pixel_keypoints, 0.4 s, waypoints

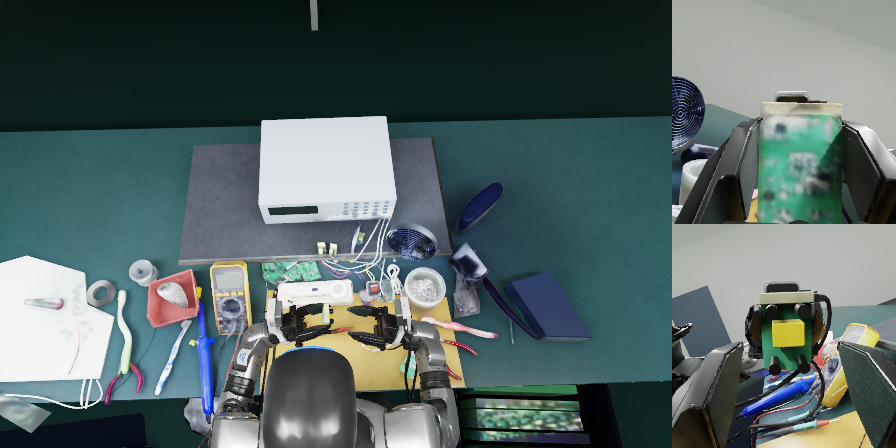R 35 205 860, -93 -25 -27, -2 -70 72, 53. L -22 191 845, 88 -35 -32, 3 72 -69, 42. Camera 1067, 0 -43 -90

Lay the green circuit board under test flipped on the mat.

R567661501518667502516626497 L443663497489641505488628471
